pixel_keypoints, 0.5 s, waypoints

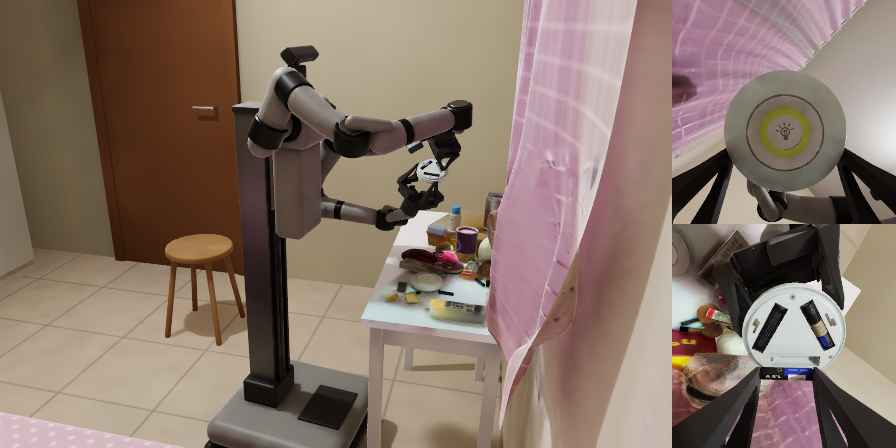R 304 -179 1601, 5 65 76, -20 -74 64, 44. L 264 -142 1629, 30 -75 -59, -47 -65 59, 87. Base. Camera 728, 0 -94 -34

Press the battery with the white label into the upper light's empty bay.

R607358505607415507601396503 L574475500581414497597442503 B500500500
